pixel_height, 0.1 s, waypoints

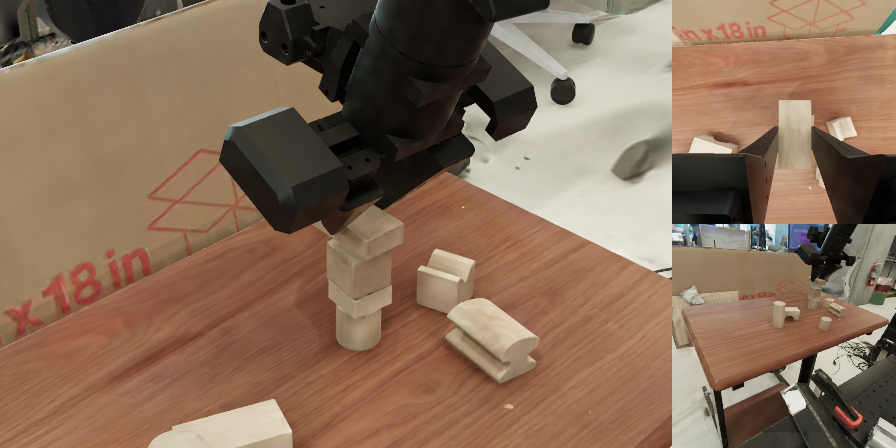R 11 350 558, -25 92 30, 77 0 64, 26. Camera 457, 0 54 84, 100 0 0

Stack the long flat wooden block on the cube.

R363206104500510500495
